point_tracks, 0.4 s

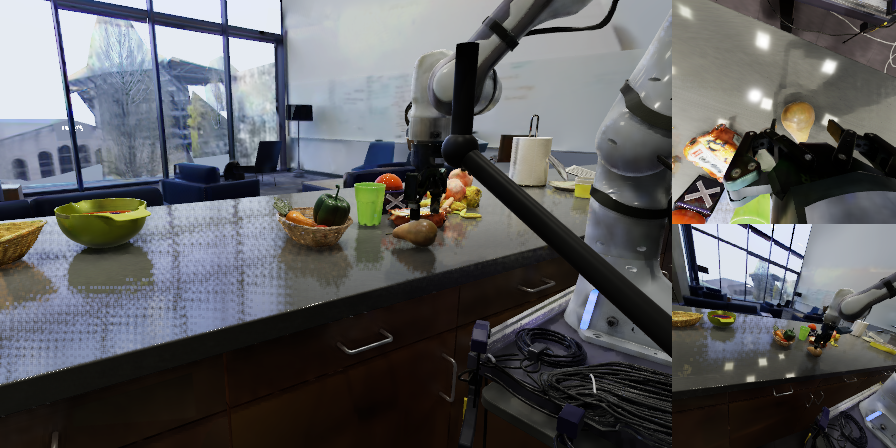R 200 -15 929, 0 97 24, -65 18 -74, 88. Camera 279, 0 -97 -24
0: (427.9, 163.5, 0.900)
1: (436.3, 213.4, 0.969)
2: (412.7, 221.3, 0.889)

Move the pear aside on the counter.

0: (426.9, 184.1, 0.913)
1: (435.2, 231.9, 0.981)
2: (411.7, 241.2, 0.902)
